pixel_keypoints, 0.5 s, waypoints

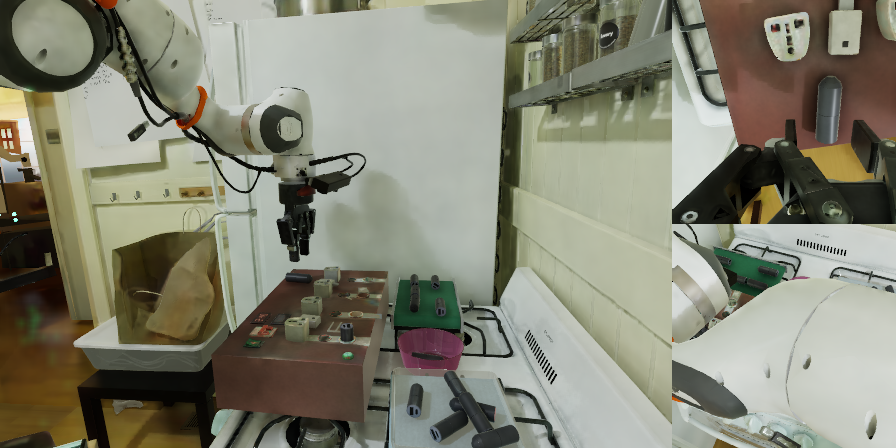R -81 66 894, 3 98 21, -36 21 -91, 44. Camera 420, -4 -98 -20

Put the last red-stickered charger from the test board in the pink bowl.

R459465491467539486455550492
